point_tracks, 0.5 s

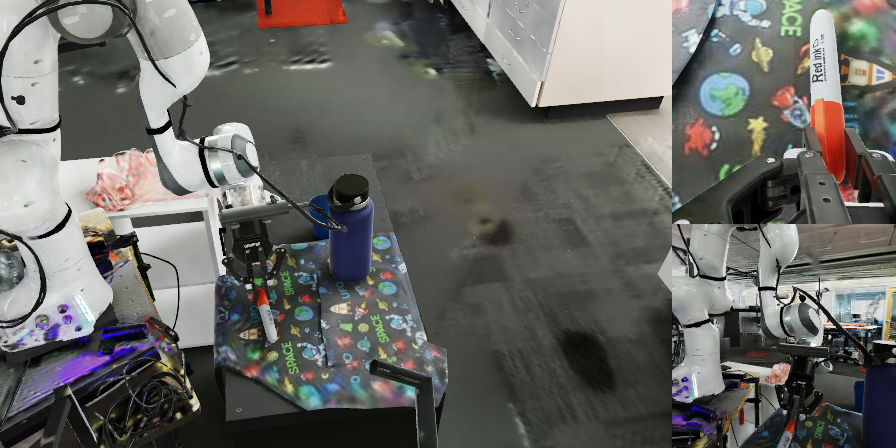R -152 142 1235, 19 98 -5, -96 17 -23, 20. Camera 952, -1 -75 -66
0: (250.4, 236.0, 1.241)
1: (270.6, 292.1, 1.240)
2: (251.2, 296.0, 1.231)

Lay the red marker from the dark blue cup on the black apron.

0: (250.9, 239.6, 1.246)
1: (267.1, 296.3, 1.243)
2: (257.3, 298.4, 1.239)
